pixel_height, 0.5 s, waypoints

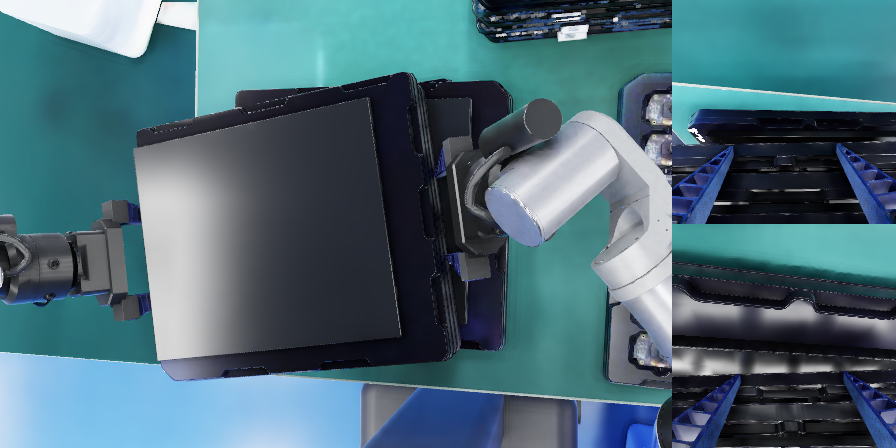R -128 848 35, -43 90 -6, 13 -1 -99, 103. L -542 846 -21, 43 90 6, -14 0 99, 103. Camera 924, -31 95 3, 95 31 0

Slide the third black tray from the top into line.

R449215082500502503500 L181246083500504498500
